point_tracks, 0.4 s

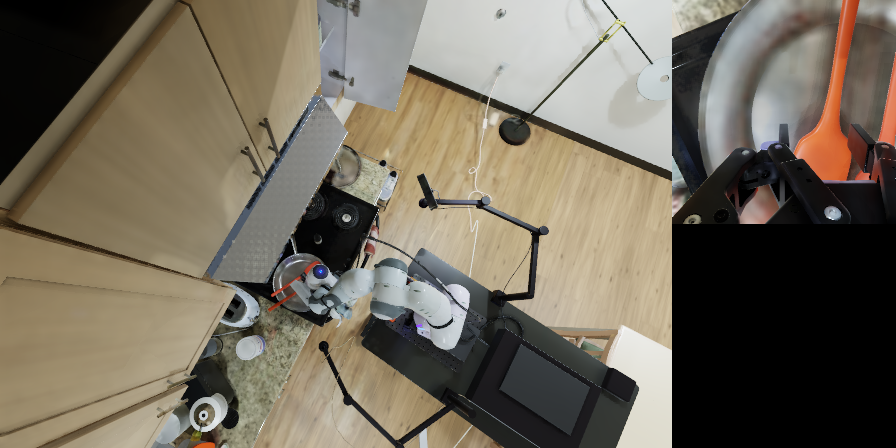R -146 336 1785, -24 38 89, -64 -75 15, 53. Camera 1961, 0 -26 -97
0: (312.3, 282.9, 1.678)
1: (312.6, 293.5, 1.780)
2: (303.9, 282.7, 1.790)

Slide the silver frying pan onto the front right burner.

0: (323.2, 291.6, 1.654)
1: (324.1, 300.3, 1.762)
2: (313.2, 289.7, 1.767)
